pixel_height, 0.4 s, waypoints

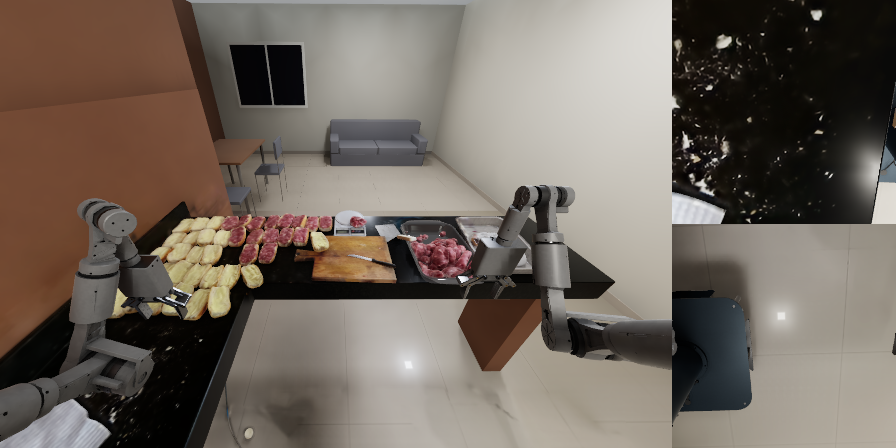R 420 546 446, 1 100 -1, 100 -1 -2, 80. L -444 536 371, -2 100 3, 100 2 2, 81. Base. Camera 695, 0 55 83, 100 0 0

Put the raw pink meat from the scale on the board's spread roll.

R478296148500500500500 L167315158 B519503501
